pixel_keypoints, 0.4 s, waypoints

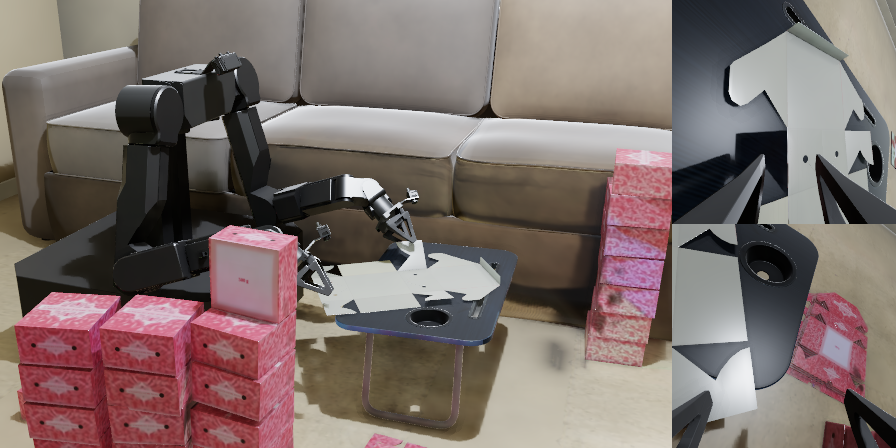R -19 143 1691, 75 66 -5, -3 -3 -100, 99. L 192 44 1984, 64 74 -19, 12 -35 -93, 39. Camera 1029, 0 -94 -34

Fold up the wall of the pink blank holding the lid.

L547482499581528497575540501
